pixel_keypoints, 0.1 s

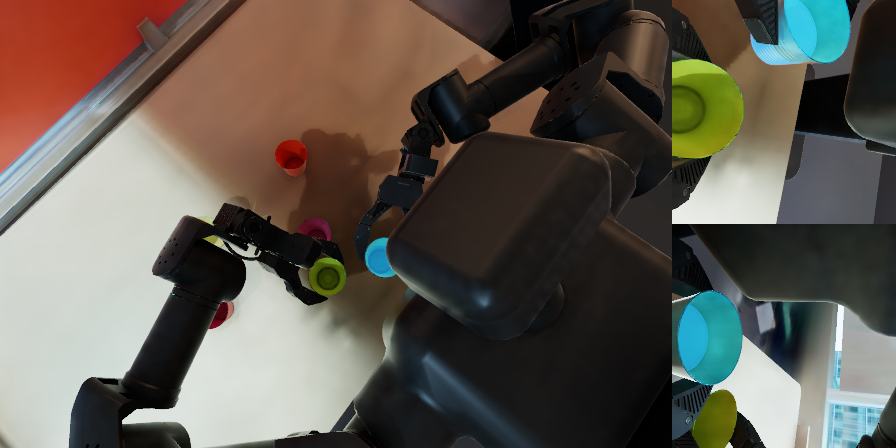R 91 81 662, -22 97 11, -97 -23 5, 73. L -10 117 709, 58 43 69, -42 89 -19, 75. Camera 824, 0 -21 -98

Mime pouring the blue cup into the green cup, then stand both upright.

R559473491563568492526554491 L455552496486607499502557494
